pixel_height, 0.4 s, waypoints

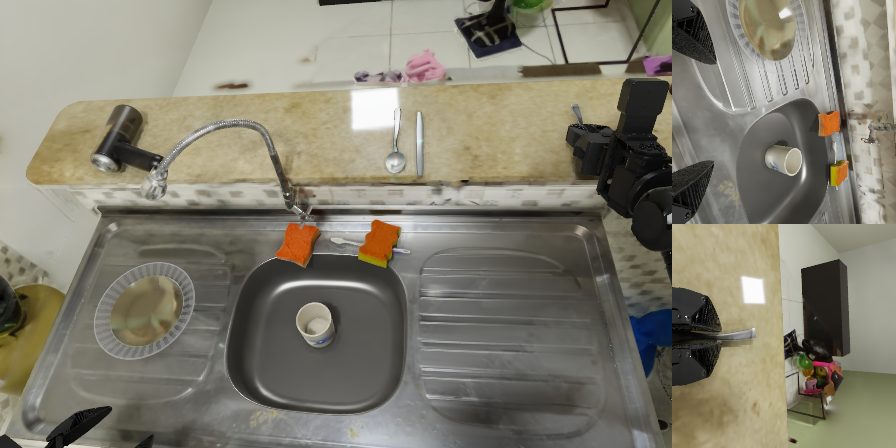R 377 640 597, 12 47 88, 99 1 -14, 9. L -434 741 129, 38 59 72, 89 -1 -46, 92. Camera 979, -11 83 55, 99 13 0

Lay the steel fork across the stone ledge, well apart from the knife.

R580131334499500500491
